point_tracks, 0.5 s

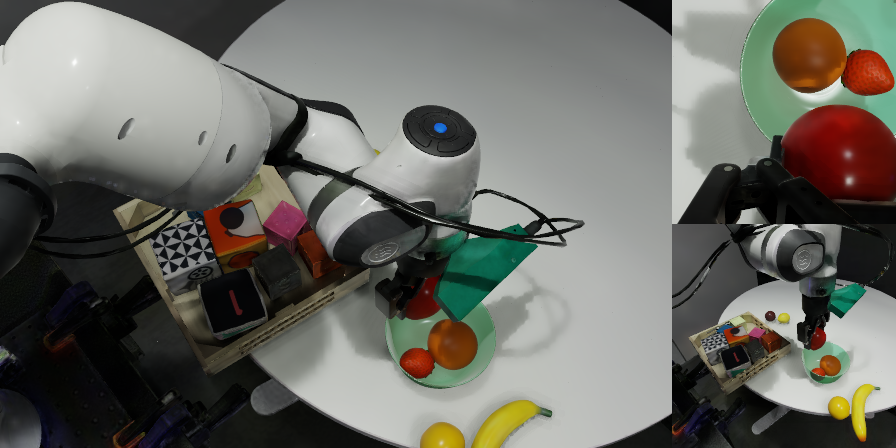R 112 96 933, 5 54 84, -74 58 -33, 75. Camera 986, 0 -49 -87
0: (424.6, 249.8, 0.832)
1: (443.7, 273.6, 0.948)
2: (393.8, 317.3, 0.917)

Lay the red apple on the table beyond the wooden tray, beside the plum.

0: (425.9, 249.4, 0.831)
1: (434.0, 281.5, 0.942)
2: (404.8, 306.7, 0.924)
